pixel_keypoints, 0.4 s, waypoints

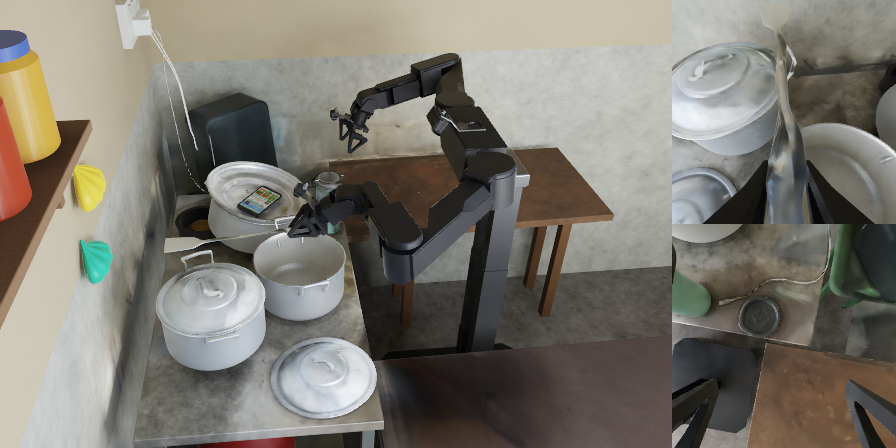R 37 -284 2290, -40 82 42, -27 -54 80, 100. L -115 18 1696, -83 47 28, -3 -55 84, 28. Camera 1268, 0 -83 -56

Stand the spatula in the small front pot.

R524336500515393498506369502 L512469473475498474474504488
